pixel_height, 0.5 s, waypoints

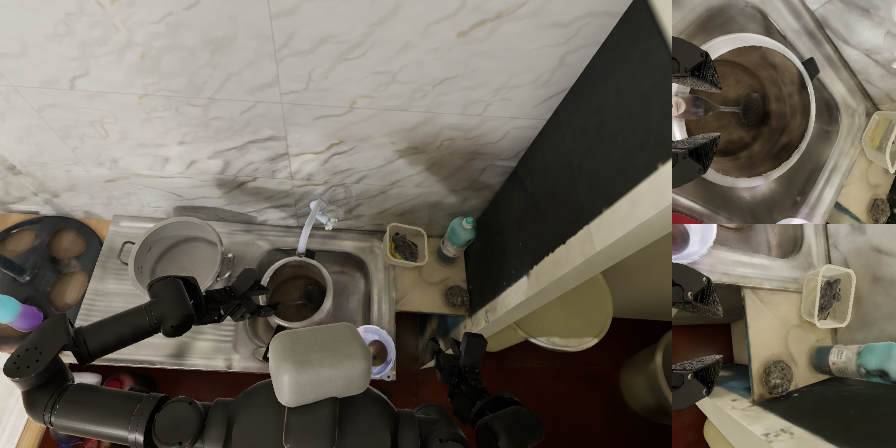R 319 1118 222, 4 74 67, 99 7 -14, 39. L -164 1162 347, 53 78 33, 56 -3 -83, 42. Camera 1280, 2 89 46, 100 -2 0

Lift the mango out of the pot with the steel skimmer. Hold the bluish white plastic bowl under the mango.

R443339162500500500501 L272298120501500500501
